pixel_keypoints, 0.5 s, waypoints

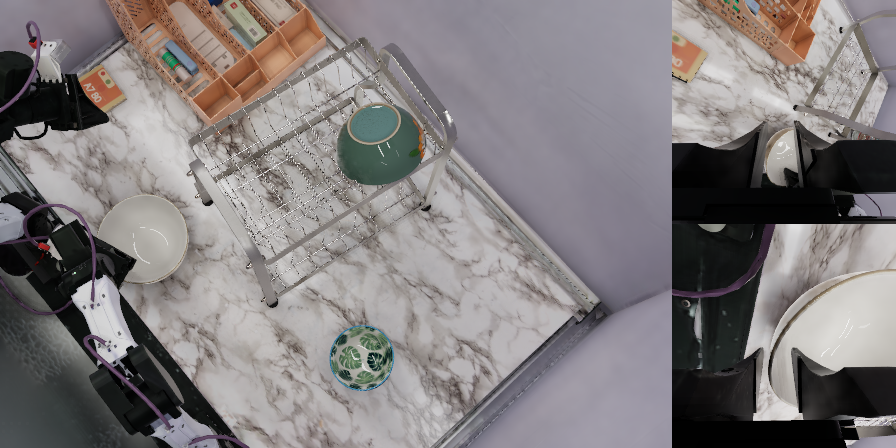R -436 99 1551, -16 -6 98, 48 -87 3, 34. L -453 -207 1450, 60 -28 75, 79 13 -59, 35. Camera 1592, 0 -25 -97

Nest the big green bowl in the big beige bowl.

R305581368274570363306533374 L205354500272338499252335501
